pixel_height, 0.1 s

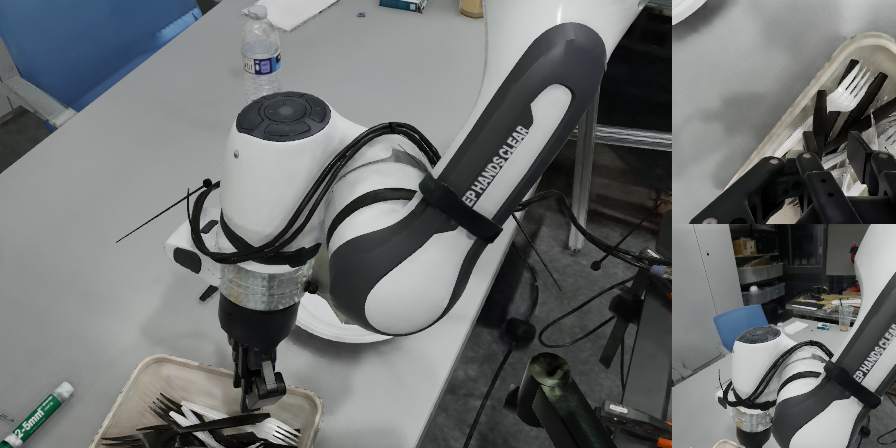R -94 656 419, -16 99 -7, 33 -1 -94, 30. Camera 732, 0 70 71, 100 0 0

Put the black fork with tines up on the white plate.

R237402055500502502501
